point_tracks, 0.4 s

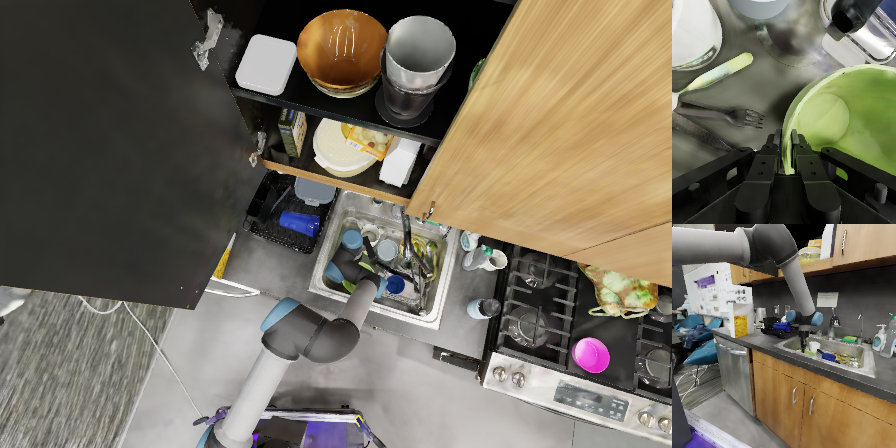R 77 176 1620, 6 43 90, 31 85 -43, 7. Camera 1686, -1 -27 -96
0: (353.3, 254.7, 1.512)
1: (352.8, 261.7, 1.626)
2: (354.9, 267.3, 1.614)

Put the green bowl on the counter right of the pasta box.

0: (353.4, 253.3, 1.487)
1: (353.2, 261.2, 1.600)
2: (354.7, 265.5, 1.591)
